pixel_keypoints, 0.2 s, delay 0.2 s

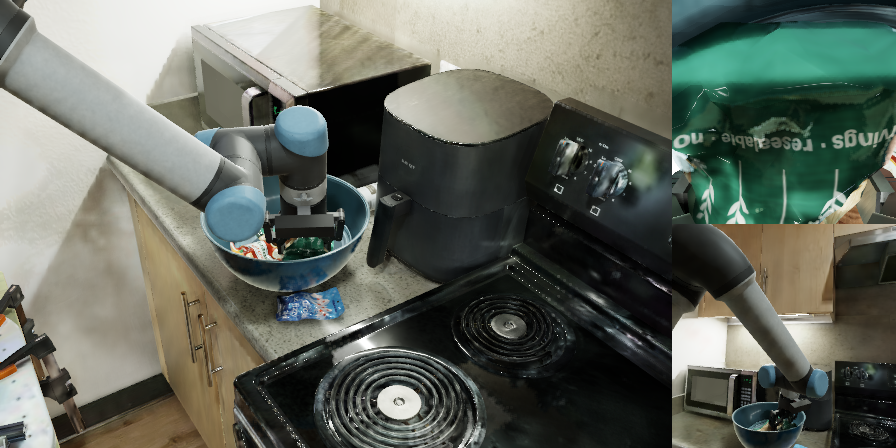R -56 43 1208, -2 63 78, -100 3 -6, 64. Camera 787, 0 -83 -56

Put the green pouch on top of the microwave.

R467460493480527492456529494
